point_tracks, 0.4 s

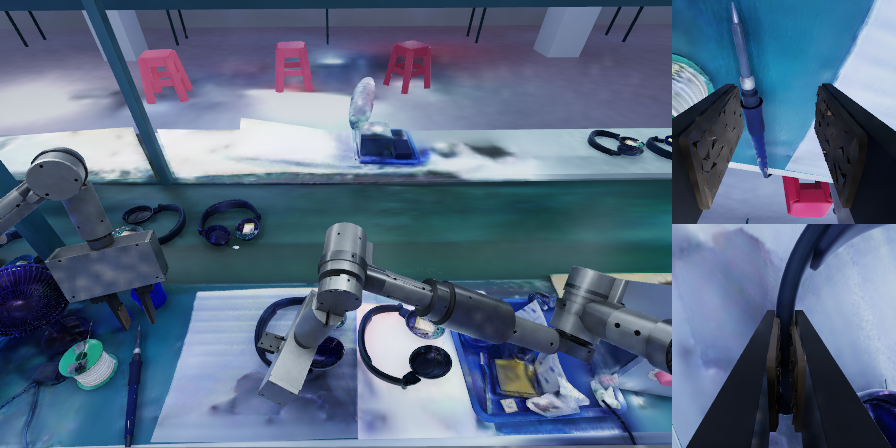R -100 258 574, -35 60 72, 33 -64 70, 3. L -371 176 601, 8 88 46, 95 -21 23, 36. Base. Camera 623, 0 -74 -68
0: (298.3, 345.7, 0.488)
1: (277.5, 374.1, 0.566)
2: (283.3, 361.7, 0.582)
10: (112.9, 264.9, 0.546)
11: (154.9, 313.4, 0.608)
12: (122.3, 321.7, 0.595)
base: (0.000, 0.000, 0.000)

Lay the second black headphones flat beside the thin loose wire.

0: (301.2, 350.3, 0.503)
1: (281.8, 376.3, 0.583)
2: (286.6, 365.9, 0.596)
10: (113.0, 265.1, 0.546)
11: (155.2, 313.4, 0.608)
12: (122.4, 321.8, 0.595)
